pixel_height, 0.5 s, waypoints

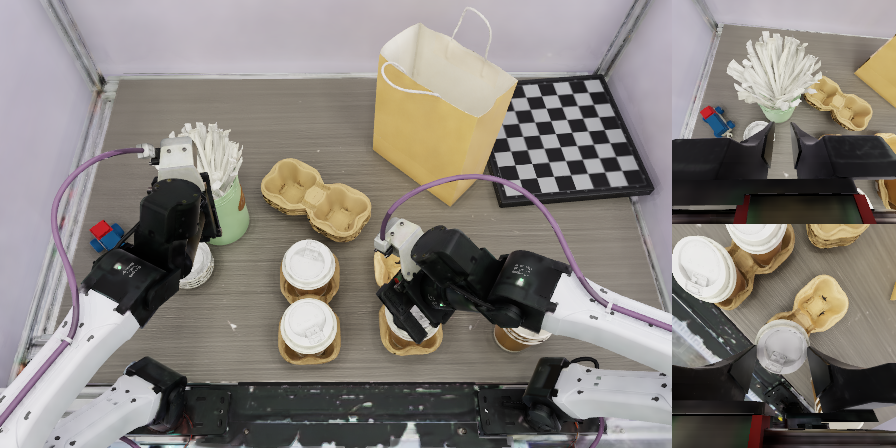R 116 810 317, -46 80 37, 64 1 77, 77. L -217 735 452, -4 44 90, 100 -5 7, 26. Camera 951, -1 87 49, 100 1 0

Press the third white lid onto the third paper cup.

R417306131500500498498 L201205215499500499501
